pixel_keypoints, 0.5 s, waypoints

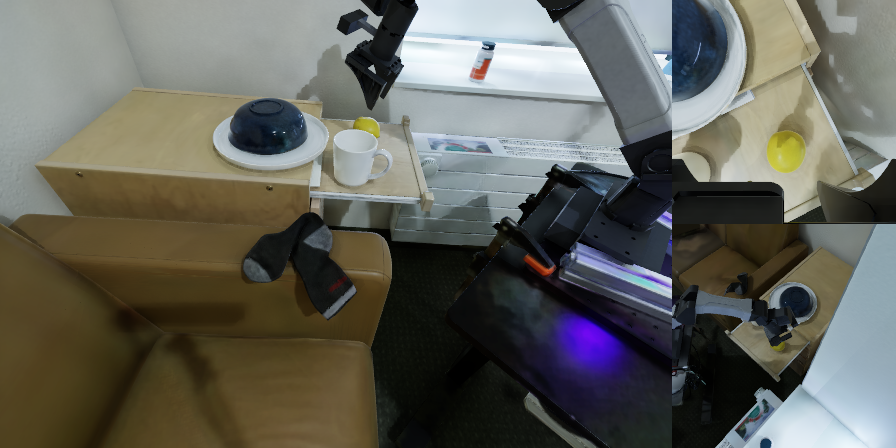R 102 -302 725, -36 52 78, 48 -61 63, 74. Camera 390, 6 -69 -72

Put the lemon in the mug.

R556289584524361574540339574
